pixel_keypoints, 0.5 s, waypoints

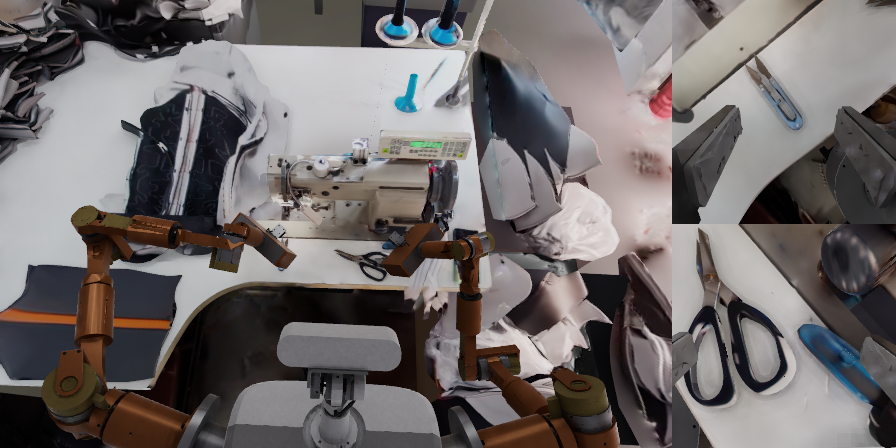R 150 71 1261, -46 4 89, 65 -67 37, 84. L -156 61 1196, 19 18 97, 76 60 -26, 46. Camera 1235, 2 -42 -91

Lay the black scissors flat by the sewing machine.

R545542518509559511526520509 L426528503451549502431524503
